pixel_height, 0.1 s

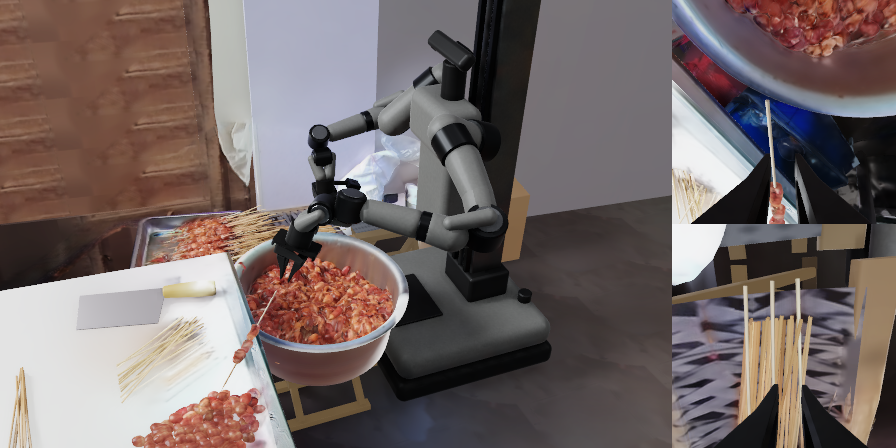R -31 1291 1944, 2 100 2, 26 1 -97, 14. L -112 1041 1316, -31 95 -11, 92 27 -29, 15. Camera 1601, 0 56 83, 100 0 0

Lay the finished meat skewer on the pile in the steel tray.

R325215305499499501501 L284277558499499501499
